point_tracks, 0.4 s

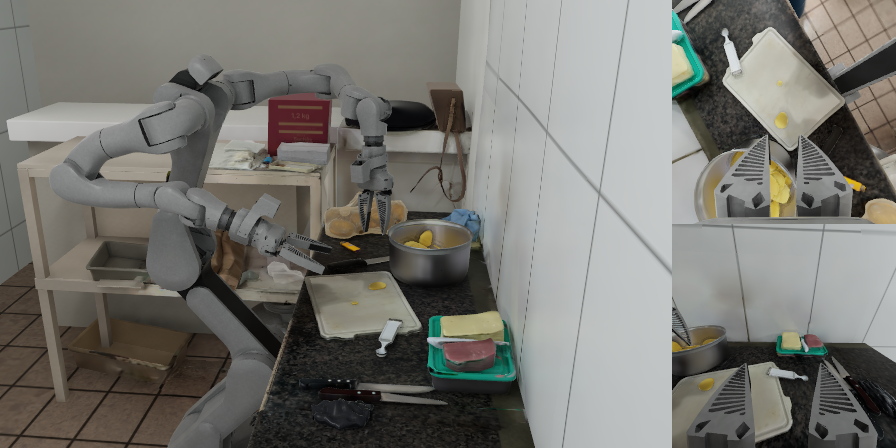R -30 86 1632, 92 38 0, -13 31 -94, 119. L 111 12 1912, 3 97 24, -83 -11 55, 51. Camera 847, 0 -94 -34
0: (278.5, 240.3, 1.632)
1: (327.7, 249.2, 1.698)
2: (319.6, 269.8, 1.567)
10: (374.2, 187.0, 1.883)
11: (364.3, 226.7, 1.932)
12: (385.5, 229.6, 1.893)

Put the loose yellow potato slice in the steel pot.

10: (377.3, 188.2, 1.861)
11: (367.0, 226.7, 1.919)
12: (387.3, 231.5, 1.875)
